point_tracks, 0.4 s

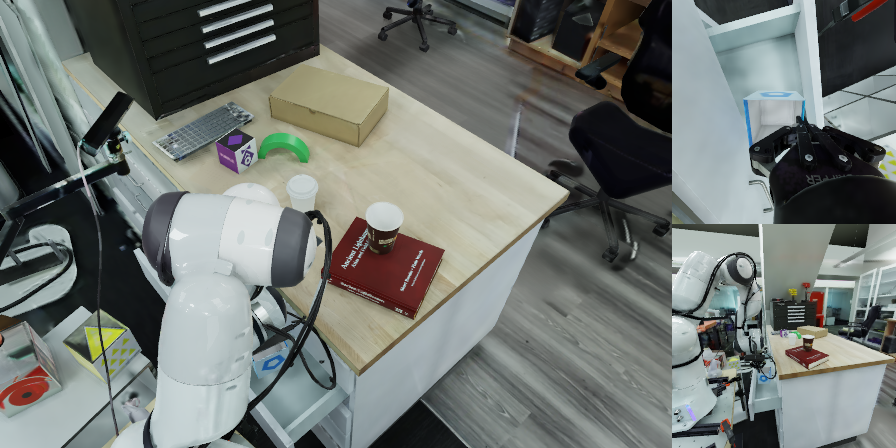R -216 310 1257, 0 66 75, -88 35 -31, 3. Camera 1017, 0 -66 -75
0: (241.7, 325.1, 1.167)
1: (252.6, 347.9, 1.261)
2: (244.0, 351.9, 1.253)

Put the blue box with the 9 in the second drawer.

0: (242.8, 334.1, 1.224)
1: (252.9, 355.5, 1.317)
2: (245.6, 359.0, 1.310)
